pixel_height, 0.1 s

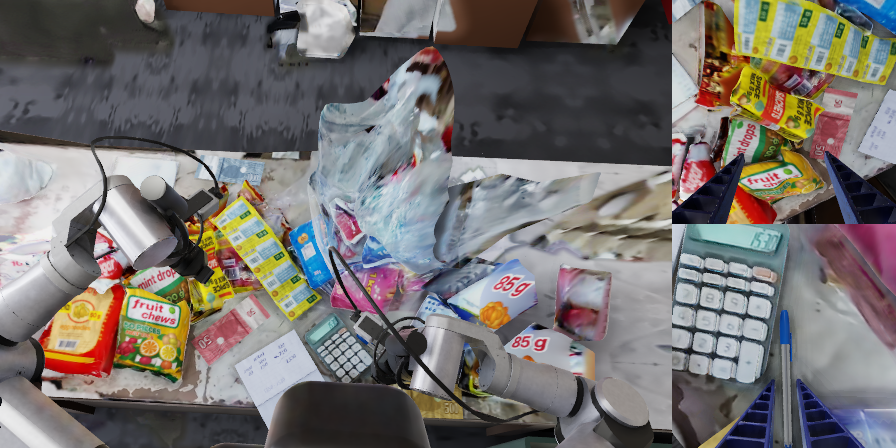R 105 1088 215, -28 94 22, 61 -1 79, 22. L -262 907 350, 6 98 21, 79 8 -60, 77. Camera 1100, 1 91 42, 100 -1 0

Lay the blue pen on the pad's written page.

R383354012500500500499 L191260194500500500499
